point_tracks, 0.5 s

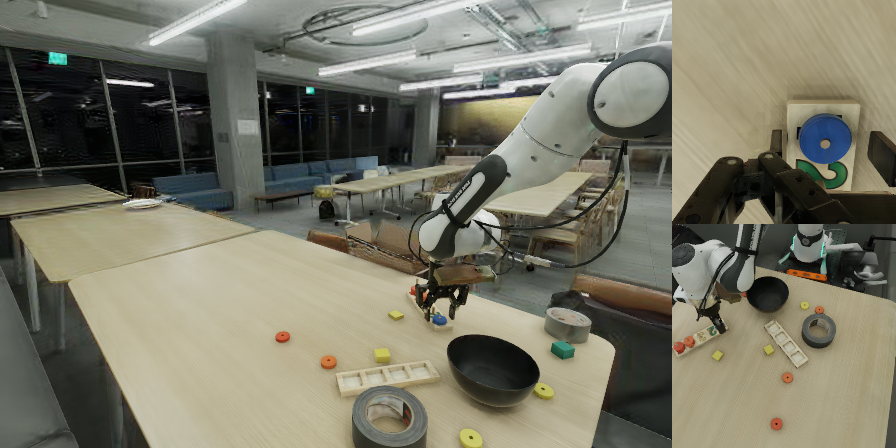R 281 253 887, 1 96 27, -99 4 -12, 62. Camera 508, -1 -96 -26
0: (442.9, 276.5, 0.855)
1: (453.7, 316.0, 0.892)
2: (424.8, 318.3, 0.883)

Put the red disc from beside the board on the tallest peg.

0: (444.9, 244.0, 0.900)
1: (458.8, 283.5, 0.933)
2: (424.3, 284.0, 0.932)
